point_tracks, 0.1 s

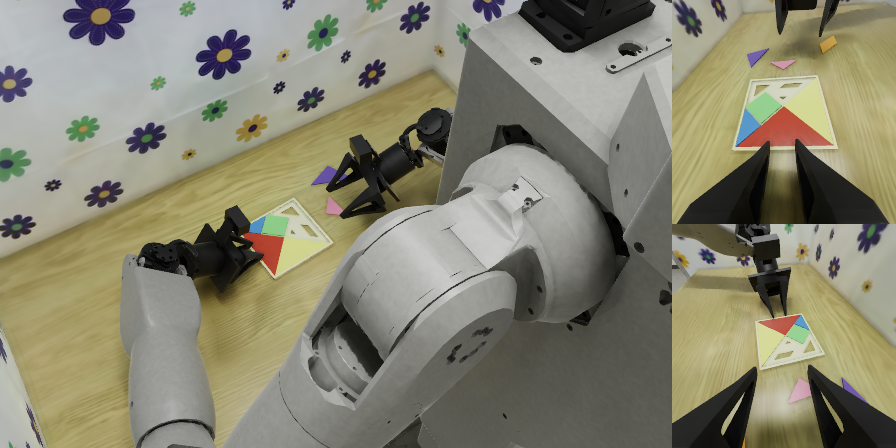R 7 -43 1259, -82 55 17, -39 -75 54, 60. L -149 49 1257, 64 -10 76, 59 70 -40, 30. Camera 1068, 0 -58 -81
0: (395.9, 162.2, 1.239)
1: (348.6, 216.7, 1.238)
2: (331.1, 184.1, 1.281)
10: (199.1, 260.8, 1.165)
11: (259.8, 261.8, 1.247)
12: (244.7, 241.5, 1.267)

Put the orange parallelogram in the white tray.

0: (417.4, 164.9, 1.249)
1: (378.4, 225.0, 1.249)
2: (355.1, 194.0, 1.290)
10: (199.1, 262.1, 1.166)
11: (259.9, 263.4, 1.247)
12: (244.5, 243.1, 1.268)
